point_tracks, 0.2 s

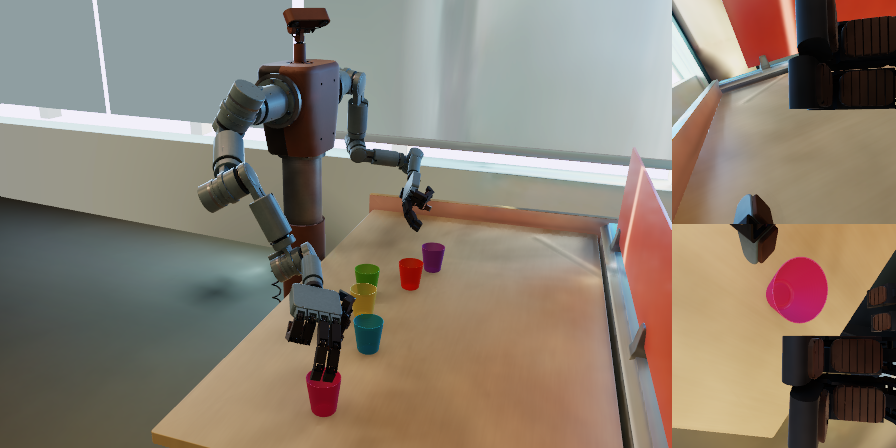R -29 286 1295, -14 91 38, 30 -33 90, 113, tips -76 -53 120, -109 -178 111, -86 -194 105, -14 -82 62, 6 -92 53. L 361 -49 2339, 88 45 13, -9 44 -89, 146, tips -81 47 121, -118 210 87, -92 222 82, -12 83 61, 8 92 53. Base. Head -31 54. Camera 842, 0 -94 -34
0: (330.3, 308.7, 1.250)
1: (312.3, 373.3, 1.236)
2: (331.7, 341.0, 1.355)
3: (-0.076, -0.053, 0.120)
4: (-0.109, -0.178, 0.111)
5: (-0.086, -0.194, 0.105)
6: (-0.014, -0.082, 0.062)
7: (0.006, -0.092, 0.053)
10: (401.6, 197.5, 2.323)
11: (429.5, 220.7, 2.264)
12: (427.4, 202.8, 2.413)
13: (-0.081, 0.047, 0.121)
14: (-0.118, 0.210, 0.087)
15: (-0.092, 0.222, 0.082)
16: (-0.012, 0.083, 0.061)
17: (0.008, 0.092, 0.053)
base: (0.000, 0.000, 0.000)
head: (-0.544, 0.950)

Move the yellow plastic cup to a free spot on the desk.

0: (332.0, 307.4, 1.250)
1: (314.0, 372.6, 1.233)
2: (333.1, 339.8, 1.356)
3: (-0.075, -0.053, 0.120)
10: (401.7, 197.5, 2.323)
11: (429.5, 220.6, 2.264)
12: (427.4, 202.8, 2.413)
head: (-0.543, 0.947)
